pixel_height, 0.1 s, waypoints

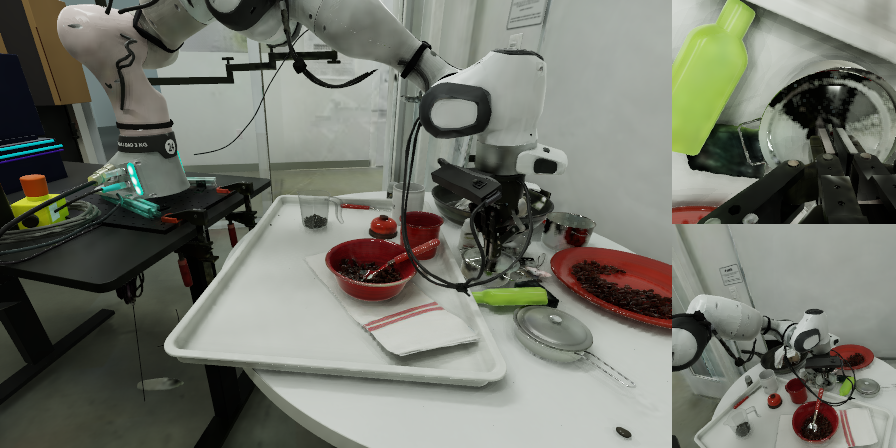R 299 304 558, 12 99 4, -29 0 96, 3. Camera 362, 0 41 91, 100 0 0

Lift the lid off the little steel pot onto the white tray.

R501234121500501501497
